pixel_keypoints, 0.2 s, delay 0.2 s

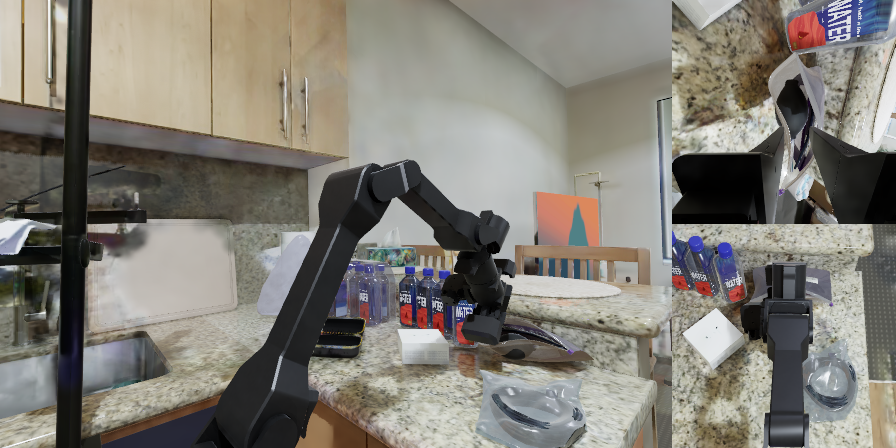R 334 197 665, 47 74 48, 49 -67 56, 23. Camera 294, -2 -100 2

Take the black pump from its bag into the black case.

R651595520663666517667637522
